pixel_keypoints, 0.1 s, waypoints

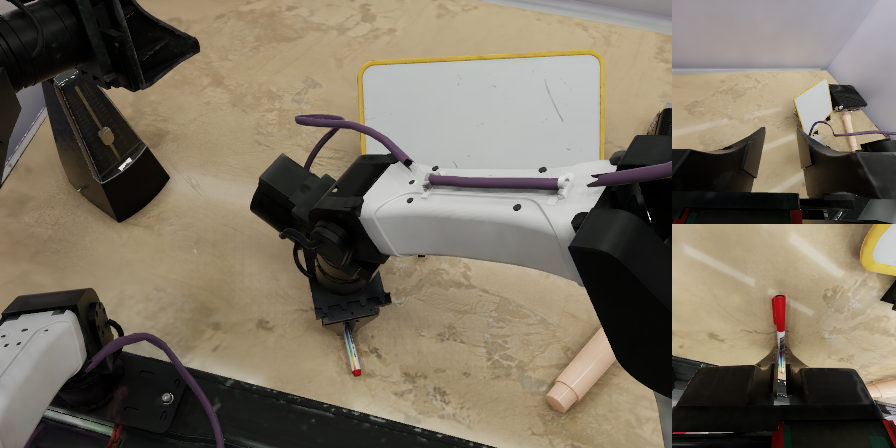R 11 112 729, -4 36 93, 98 -18 11, 9. L -160 -179 594, 68 -51 53, 73 38 -57, 51. Camera 696, 1 -52 -86

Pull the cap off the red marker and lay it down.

R538587449506636452524632454 L252339486377270518339267505
